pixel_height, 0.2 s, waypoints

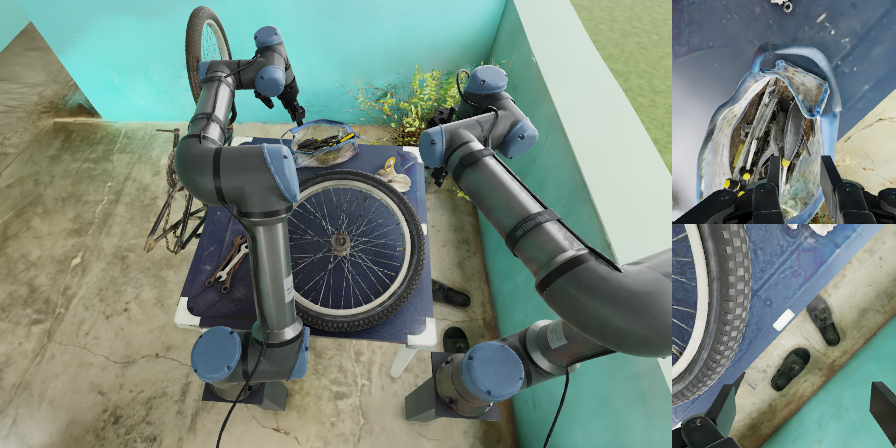R 308 777 636, 0 100 0, 77 0 64, 88. L -138 860 956, 16 99 3, -58 7 81, 28. Camera 1049, 0 85 53, 100 1 0

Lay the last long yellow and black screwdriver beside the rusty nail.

R449177273500501500499 L318122189505528494499
